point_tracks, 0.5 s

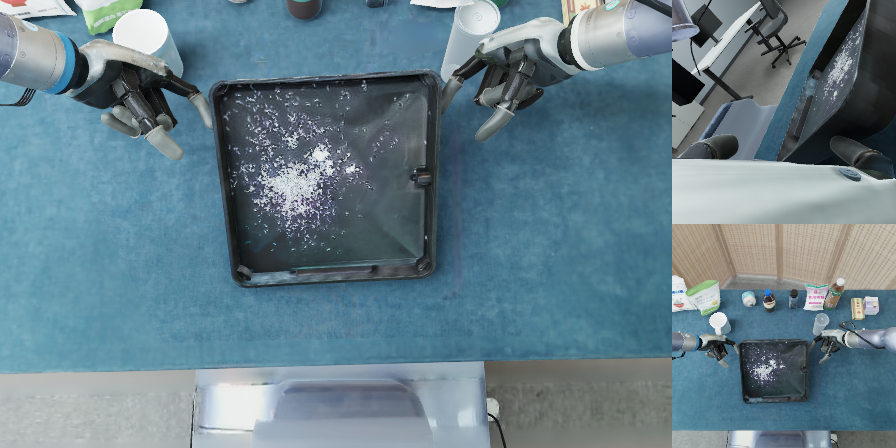R 147 -125 575, -74 66 10, -37 -53 76, 74, tips -24 83 121, -44 148 131, -35 75 73, -49 70 65, -64 71 56. L -168 -105 569, 79 59 19, 20 -52 83, 80, tips 13 79 131, 29 150 142, 37 67 97, 46 70 74, 63 69 66. Camera 700, 0 -26 -97
0: (541.3, 47.0, 0.563)
1: (485.0, 133.7, 0.539)
2: (439.8, 104.3, 0.611)
3: (-0.024, 0.083, 0.121)
4: (-0.044, 0.148, 0.131)
5: (-0.035, 0.075, 0.073)
6: (-0.049, 0.070, 0.065)
7: (-0.064, 0.071, 0.056)
10: (101.2, 67.3, 0.547)
11: (209.2, 119.2, 0.611)
12: (171.2, 151.4, 0.528)
13: (0.013, 0.079, 0.131)
14: (0.029, 0.150, 0.142)
15: (0.037, 0.067, 0.097)
16: (0.046, 0.070, 0.074)
17: (0.063, 0.069, 0.066)

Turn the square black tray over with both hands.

0: (519.2, 73.2, 0.624)
1: (463.5, 158.1, 0.622)
2: (424.5, 113.0, 0.683)
3: (-0.024, 0.084, 0.121)
4: (-0.044, 0.147, 0.131)
10: (126.4, 95.7, 0.605)
11: (225.0, 124.8, 0.681)
12: (196.9, 177.0, 0.614)
13: (0.013, 0.079, 0.130)
14: (0.029, 0.149, 0.142)
